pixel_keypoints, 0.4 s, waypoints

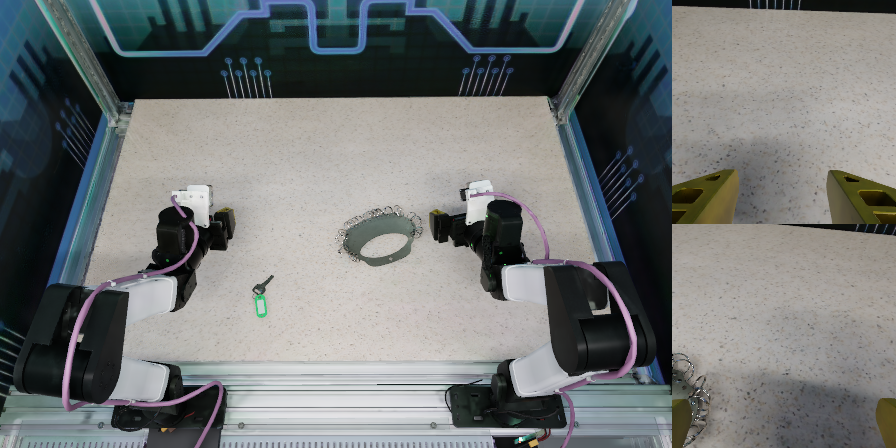R 259 -29 1019, -17 -51 84, 98 -19 9, 95. L -251 -23 1000, 12 -53 84, 99 4 -12, 47. Camera 953, -1 -50 -86

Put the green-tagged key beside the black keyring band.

L388582392418569428387571421
